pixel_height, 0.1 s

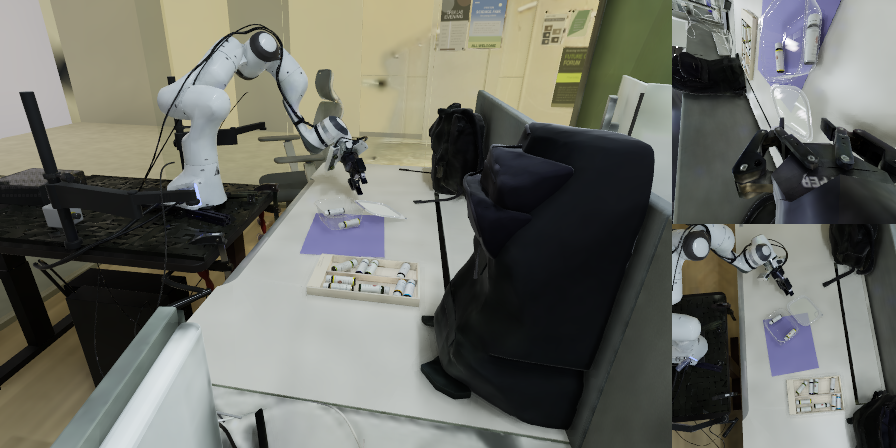R 103 494 1451, 30 55 -78, -21 84 51, 62. Camera 570, 0 41 91, 100 0 0

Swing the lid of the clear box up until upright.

R363189073500500499499
